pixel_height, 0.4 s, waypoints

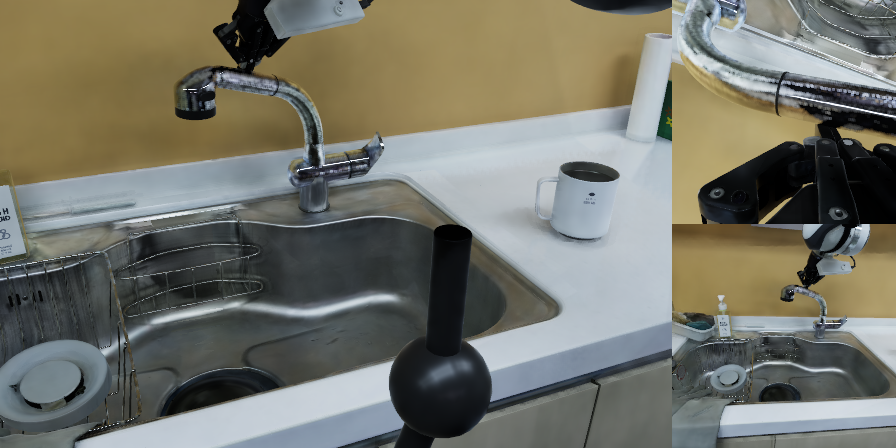R -133 210 908, -34 86 39, -73 3 -68, 0. Camera 742, 0 45 89, 100 0 0

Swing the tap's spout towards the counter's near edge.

R282090517485477488499
